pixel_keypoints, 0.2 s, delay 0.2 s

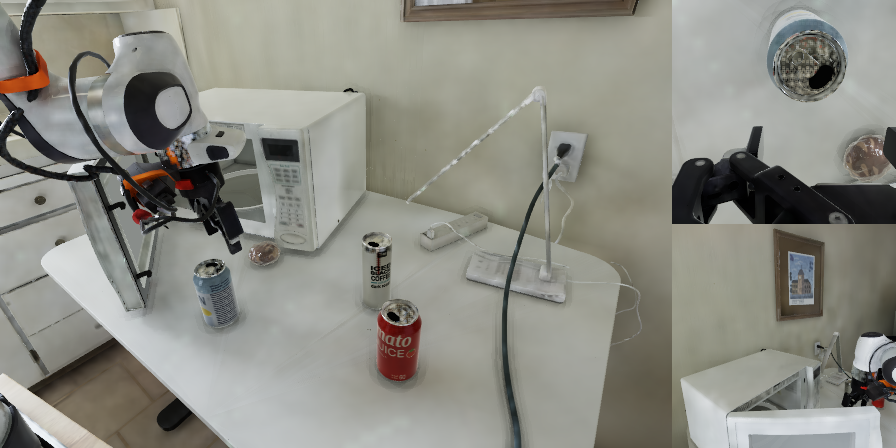R -203 34 673, 14 82 56, -67 -34 66, 88. Camera 504, -5 -87 -49

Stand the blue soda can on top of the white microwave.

R346469466385574467359537471
